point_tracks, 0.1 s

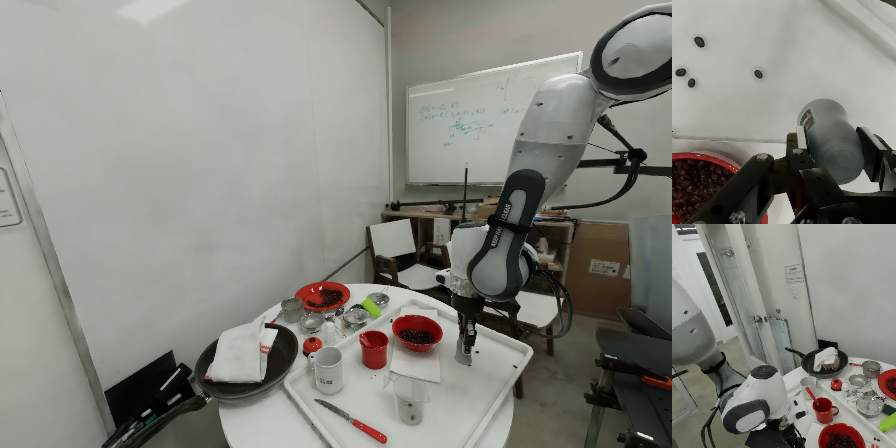R 350 330 734, 6 97 25, -27 26 -93, 36. Camera 649, -6 -97 -25
0: (467.1, 305.8, 0.704)
1: (462.6, 338.2, 0.760)
2: (466.1, 352.1, 0.709)

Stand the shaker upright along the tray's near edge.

0: (477.0, 304.8, 0.722)
1: (472.9, 340.7, 0.761)
2: (474.5, 345.5, 0.743)
